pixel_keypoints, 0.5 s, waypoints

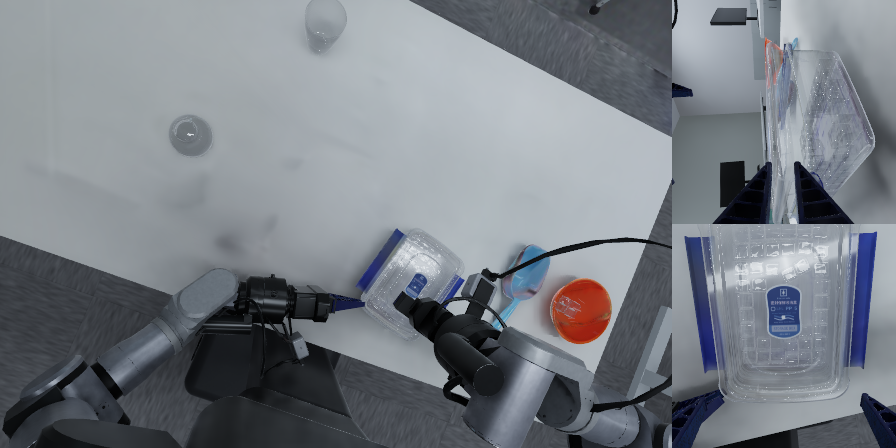R 160 165 715, -11 -12 99, 79 59 15, 103. L 47 165 797, 94 15 29, -29 -2 96, 17. Camera 852, 16 3 -99

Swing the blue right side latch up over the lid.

R611673500560604499611661501 L458610501511615497517620504
